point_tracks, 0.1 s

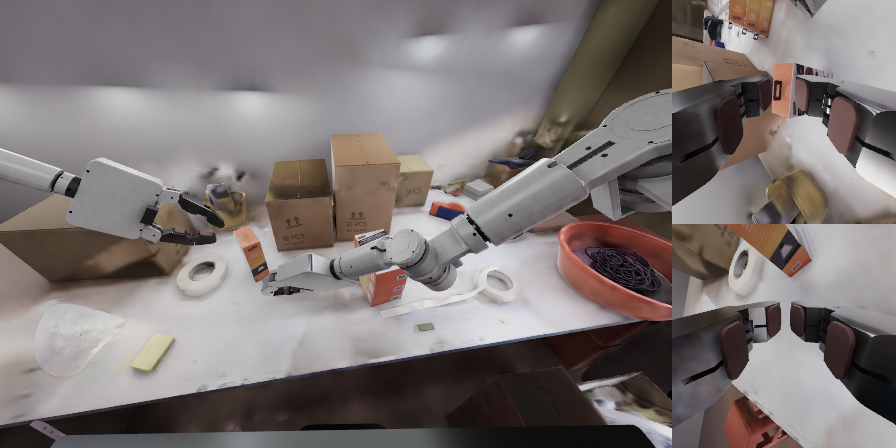R -189 193 663, -68 35 65, 73 34 59, 23. L -343 21 655, 72 33 60, -50 86 13, 40. Base. Camera 638, -2 -79 -62
0: (294.4, 282.7, 0.586)
1: (264.5, 289.0, 0.650)
2: (277.8, 291.4, 0.676)
10: (168.5, 216.4, 0.583)
11: (212.7, 239.9, 0.659)
12: (221.7, 222.2, 0.651)
base: (0.000, 0.000, 0.000)

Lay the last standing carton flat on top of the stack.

0: (294.4, 282.8, 0.586)
1: (264.4, 289.0, 0.650)
2: (278.0, 291.5, 0.676)
10: (168.5, 216.4, 0.583)
11: (213.2, 238.9, 0.659)
12: (221.2, 223.2, 0.652)
base: (0.004, 0.009, -0.013)
